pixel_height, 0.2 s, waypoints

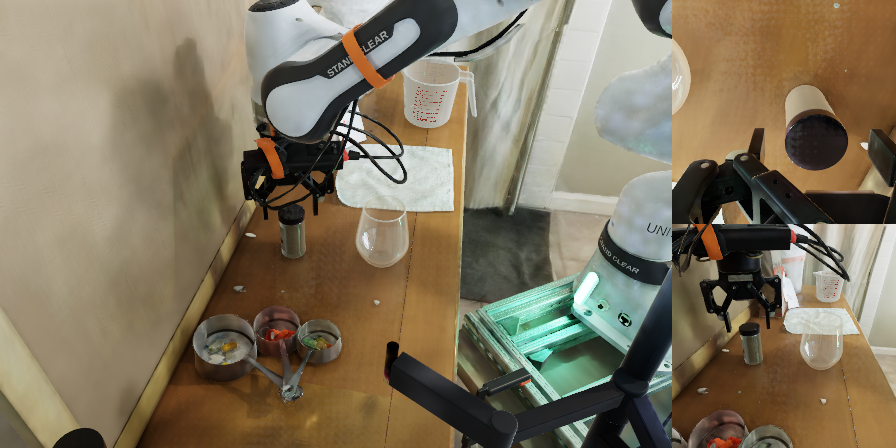R -74 595 738, 0 100 1, -99 0 -13, 76. Camera 680, 0 64 77, 100 0 0

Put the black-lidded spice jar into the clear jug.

R291213085500500500496
